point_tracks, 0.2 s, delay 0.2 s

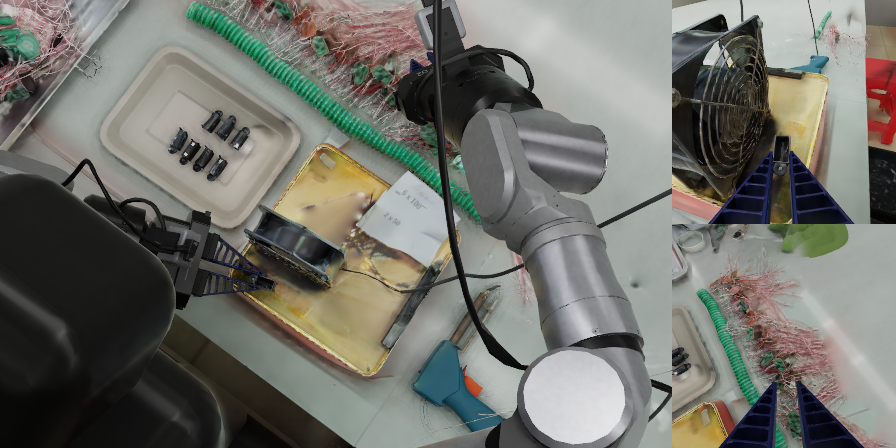R 103 -195 1028, -29 -51 81, 91 -41 8, 20. L -103 72 1108, 92 29 26, -26 95 -17, 16. Camera 1197, 0 -17 -98
0: (464.9, 99.4, 0.930)
1: (407.9, 66.6, 1.026)
2: (438.0, 53.6, 1.029)
10: (164.7, 253.4, 1.076)
11: (252.0, 293.5, 1.105)
12: (259.5, 266.6, 1.111)

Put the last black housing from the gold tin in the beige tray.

0: (464.8, 99.4, 0.930)
1: (408.1, 66.6, 1.026)
2: (437.9, 53.7, 1.029)
10: (142.4, 245.9, 1.067)
11: (232.2, 278.7, 1.104)
12: (236.1, 263.1, 1.108)
